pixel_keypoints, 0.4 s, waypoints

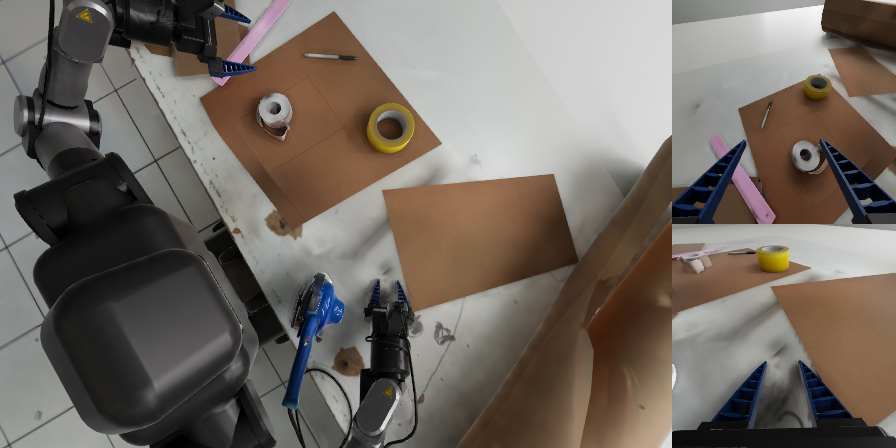R 137 160 913, 7 -79 61, 100 9 0, 46. L -187 -380 736, 81 -7 58, 14 99 -7, 101. Camera 933, 0 -7 -100

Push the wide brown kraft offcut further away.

R560647503545580503573585503
